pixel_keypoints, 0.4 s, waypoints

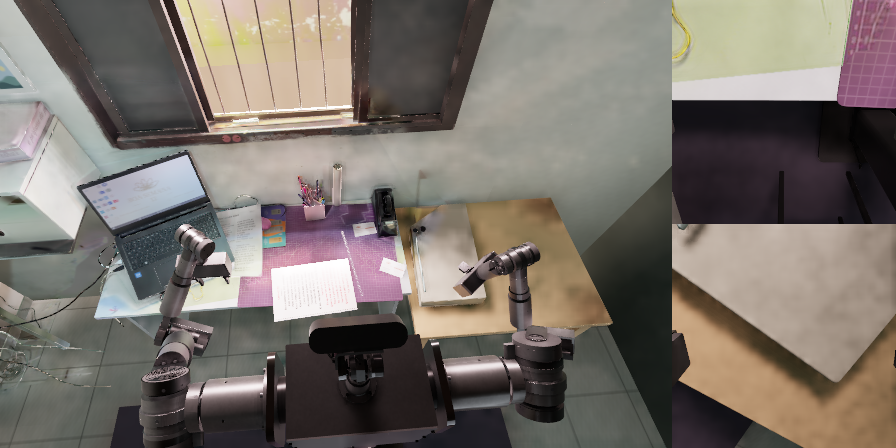R 438 189 1301, -1 28 96, 74 -65 19, 80. L -414 197 1313, 2 56 83, 100 -7 3, 80. Camera 1314, -2 -56 -83

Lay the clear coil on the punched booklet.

R625567514609584516619568509 L369561500
